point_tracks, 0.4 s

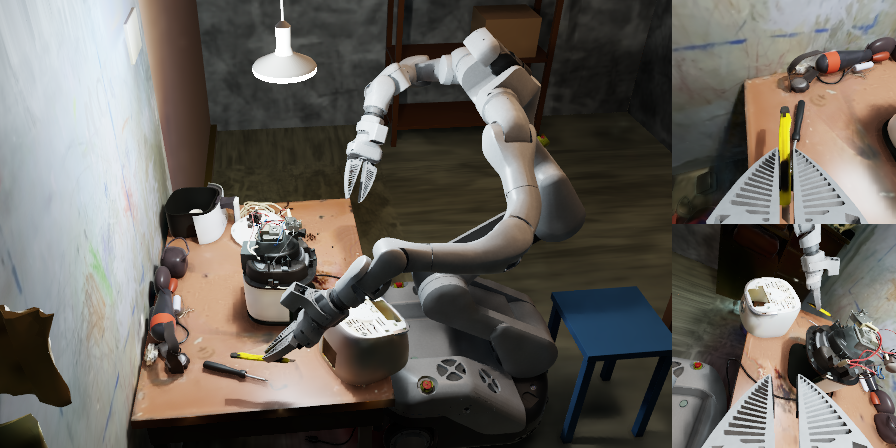R 54 -82 1925, -23 95 -20, -90 -29 -32, 30. L -159 312 1602, -68 59 44, 12 -50 86, 15. Camera 1269, 0 -83 -56
0: (364.2, 156.8, 1.949)
1: (362.5, 198.2, 1.933)
2: (346.9, 193.0, 1.917)
10: (302.6, 328.3, 1.549)
11: (271.2, 349.4, 1.617)
12: (268.2, 359.2, 1.587)

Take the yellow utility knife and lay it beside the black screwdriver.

0: (364.0, 156.7, 1.949)
1: (362.6, 198.3, 1.933)
2: (346.4, 192.8, 1.917)
10: (265.1, 345.4, 1.563)
11: (233.8, 371.3, 1.615)
12: (233.5, 377.5, 1.598)
